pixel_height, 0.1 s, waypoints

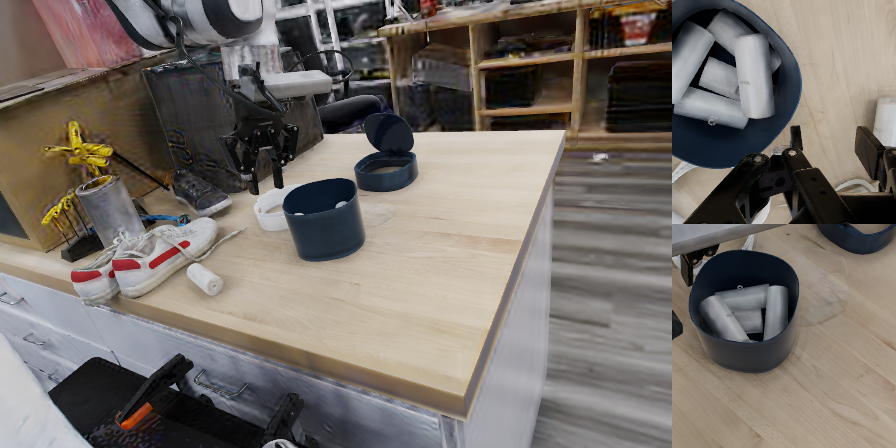R -177 278 696, -13 98 -15, -74 -20 -64, 44. Camera 423, -10 47 88, 98 20 0

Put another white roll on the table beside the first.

R299175144492497511499
